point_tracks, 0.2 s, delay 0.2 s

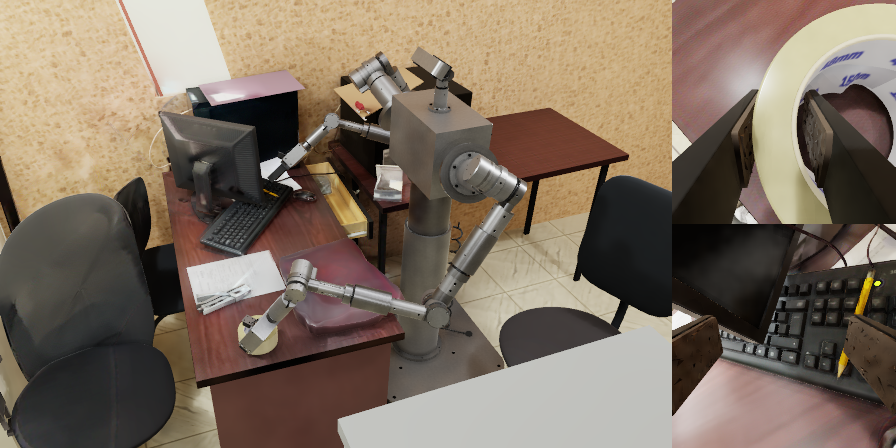R -230 -175 2260, -73 67 15, 6 -15 99, 78. L -245 332 1694, -49 55 67, 44 -50 74, 24. Camera 1264, 0 -83 -56
0: (297.3, 154.6, 2.242)
1: (271.9, 177.8, 2.212)
2: (276.1, 175.8, 2.308)
10: (266.0, 324.3, 1.613)
11: (252.3, 338.3, 1.710)
12: (243.6, 348.5, 1.677)

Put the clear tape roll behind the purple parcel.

10: (266.2, 325.5, 1.616)
11: (250.2, 342.3, 1.704)
12: (246.2, 347.0, 1.689)
